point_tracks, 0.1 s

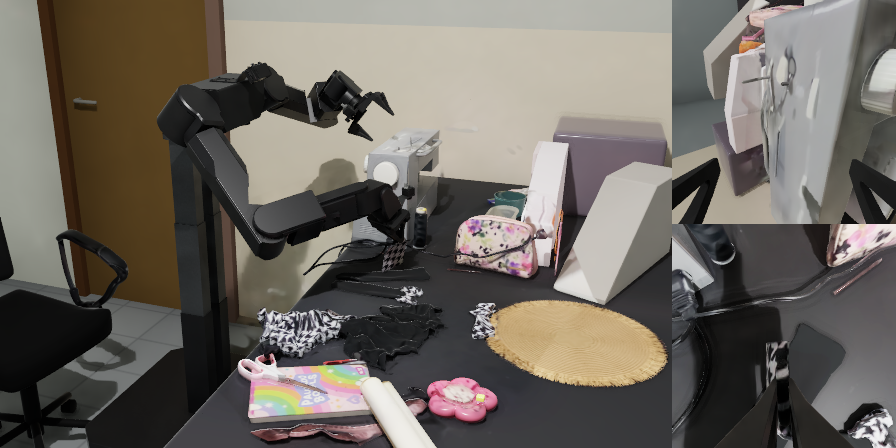R 167 38 1916, 38 69 62, 68 25 -69, 8. L 131 -292 2139, 74 67 -4, -58 68 45, 99. Camera 793, 0 -94 -34
0: (383.5, 206.3, 1.842)
1: (395.0, 236.8, 1.926)
2: (402.9, 239.5, 1.907)
10: (350.1, 98.8, 2.144)
11: (368.0, 140.3, 2.166)
12: (392.6, 110.5, 2.112)

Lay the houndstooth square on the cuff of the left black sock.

0: (391.7, 213.6, 1.839)
1: (403.6, 244.8, 1.919)
2: (409.2, 246.8, 1.905)
10: (350.1, 98.8, 2.144)
11: (368.1, 140.2, 2.165)
12: (392.6, 110.6, 2.112)
